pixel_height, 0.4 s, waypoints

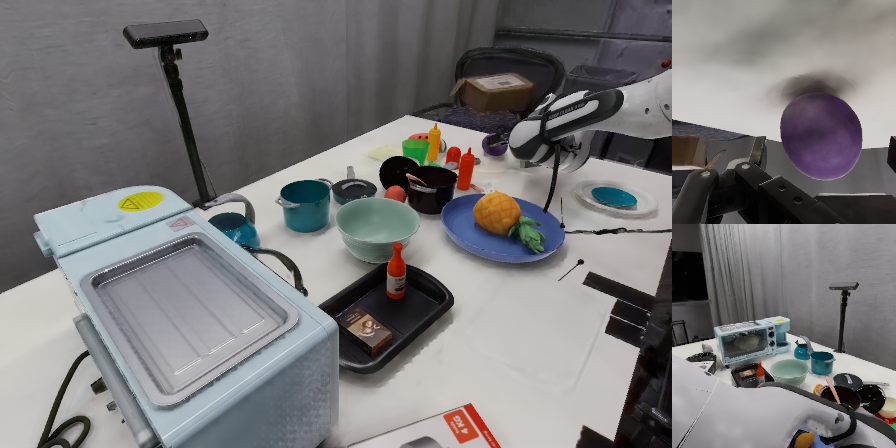R 490 453 1145, -23 57 79, -96 -1 -27, 88. Camera 498, -1 54 84, 100 1 0

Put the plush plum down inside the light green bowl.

R495146033501500499500
